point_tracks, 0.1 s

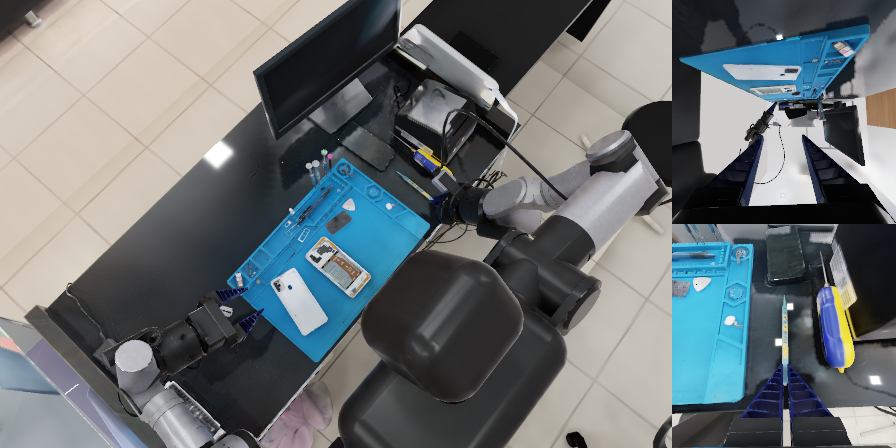R 258 -63 1391, -47 -16 87, 66 -71 23, 8. L -187 172 1179, 69 -37 62, -62 -74 25, 58. Camera 1313, 0 -31 -95
0: (465.3, 206.0, 1.287)
1: (430.9, 203.9, 1.388)
2: (437.6, 196.3, 1.395)
10: (206.7, 327.9, 1.105)
11: (241.9, 287.6, 1.189)
12: (262.4, 315.0, 1.169)

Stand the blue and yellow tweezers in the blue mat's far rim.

0: (466.2, 204.3, 1.275)
1: (432.5, 201.1, 1.377)
2: (437.2, 195.7, 1.382)
10: (206.7, 328.0, 1.105)
11: (241.9, 287.7, 1.189)
12: (262.4, 315.1, 1.169)
